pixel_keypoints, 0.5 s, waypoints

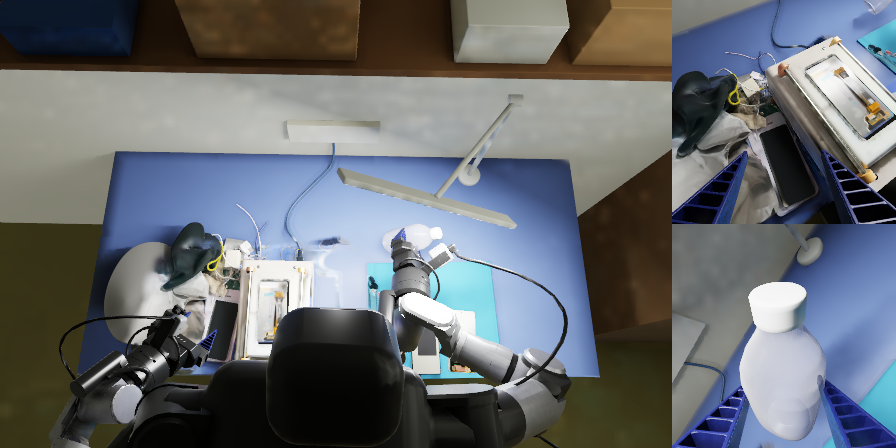R 189 39 1277, 17 -62 77, 58 70 43, 62. L -304 224 1136, 40 -38 84, 85 50 -19, 73. Camera 1340, 0 -32 -95

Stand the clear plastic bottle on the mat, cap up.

R613607512619546510631560485 L330695500381664500351633499
